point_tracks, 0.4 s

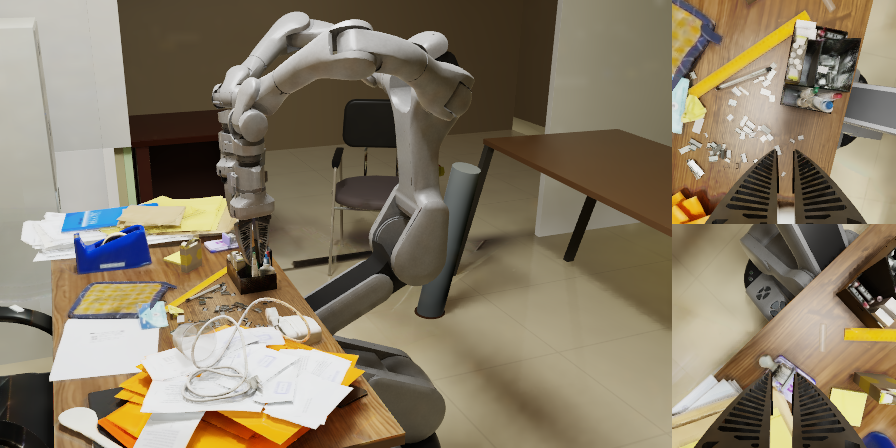R -291 -38 2149, 0 94 35, -40 32 -86, 26. L -200 83 1791, 1 93 36, 85 -19 49, 19. Base. Camera 818, 0 -94 -34
0: (234.9, 171.8, 2.107)
1: (240.8, 208.8, 2.168)
2: (232.6, 213.6, 2.129)
10: (251.5, 211.6, 1.748)
11: (261.1, 256.1, 1.800)
12: (246.6, 259.6, 1.781)
base: (0.000, 0.000, 0.000)

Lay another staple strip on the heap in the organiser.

0: (234.8, 171.8, 2.107)
1: (240.9, 208.7, 2.169)
2: (232.5, 213.7, 2.128)
10: (253.5, 234.3, 1.741)
11: (261.4, 277.8, 1.797)
12: (249.4, 283.2, 1.767)
